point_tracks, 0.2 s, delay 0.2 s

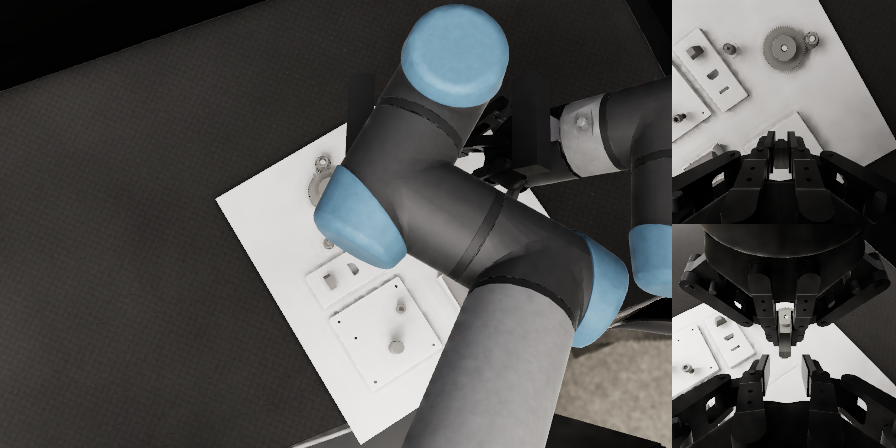R 134 -64 715, -67 12 73, 5 -98 21, 30. L 88 -64 722, 0 20 98, 5 -98 20, 11. Camera 833, 0 -21 -98
0: (544.2, 147.7, 0.628)
1: (449.7, 189.8, 0.710)
2: (450.2, 149.3, 0.720)
10: (424.5, 134.4, 0.604)
11: (410.6, 157.1, 0.725)
12: (409.9, 182.5, 0.718)

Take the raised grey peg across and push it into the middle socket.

0: (653.5, 123.1, 0.549)
1: (532.9, 173.6, 0.631)
2: (532.1, 128.2, 0.641)
10: (424.4, 134.2, 0.604)
11: (410.4, 161.5, 0.724)
12: (410.0, 177.8, 0.720)
